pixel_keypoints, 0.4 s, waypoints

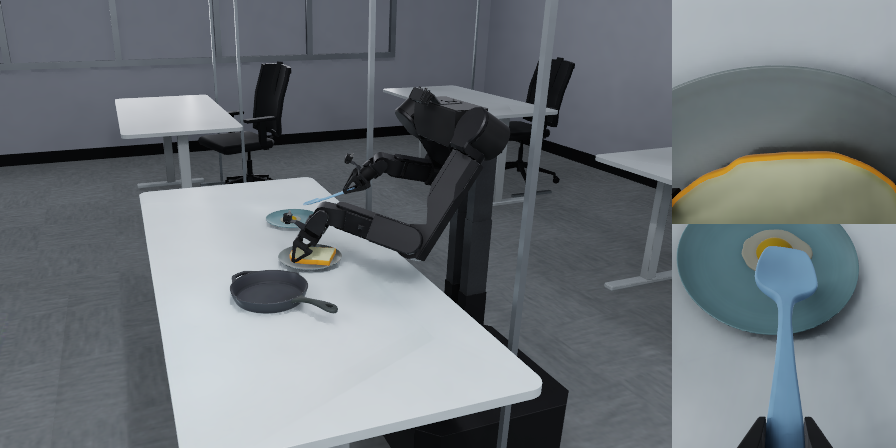R 38 -127 2301, -76 59 29, 0 -45 89, 16. L -122 97 1996, -50 77 38, 18 -34 92, 89. Camera 796, 0 -94 -34

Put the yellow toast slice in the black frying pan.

R535420500510451503510448497 L479482494463517492457533496
